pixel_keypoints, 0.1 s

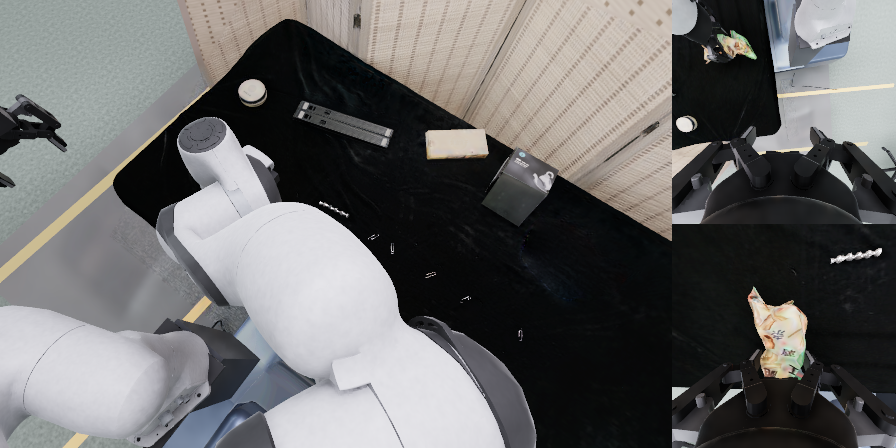R -194 -5 807, -2 37 93, 80 56 -20, 64. L -485 -97 580, 0 36 93, -70 66 -26, 85. Camera 821, 0 -36 -93

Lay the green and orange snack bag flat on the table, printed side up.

R399461522400481519426508521 L137339500170442499231380501
